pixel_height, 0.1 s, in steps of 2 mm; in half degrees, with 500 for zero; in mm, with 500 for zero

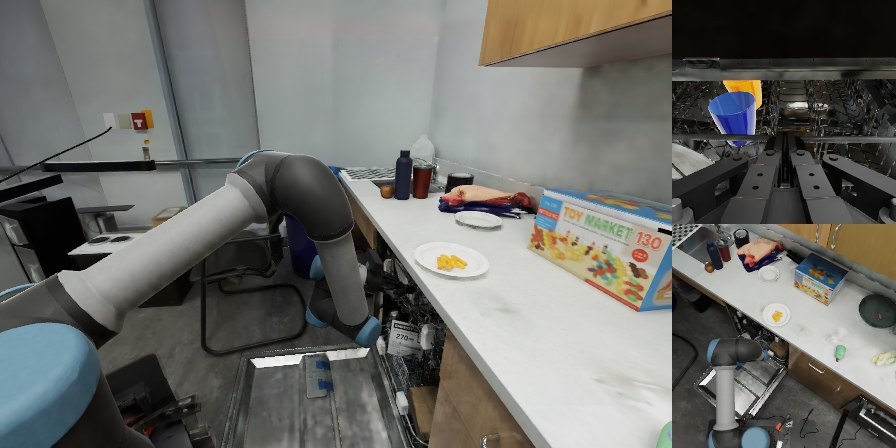R 215 490 707, 93 35 12, 13 0 -99, 1. Camera 1234, 0 36 93, 100 1 0

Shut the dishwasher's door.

R400293368500500500499
